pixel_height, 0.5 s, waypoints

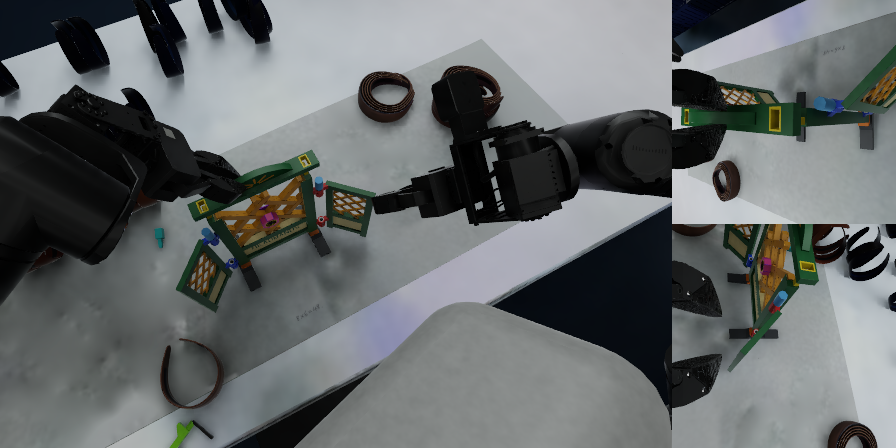R 83 583 281, -45 84 30, 85 29 44, 38. L -150 550 291, 45 86 24, -46 0 89, 12. Camera 872, 0 93 38, 100 0 0

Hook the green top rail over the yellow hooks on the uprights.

R388200288500500500501 L237182318500499500488
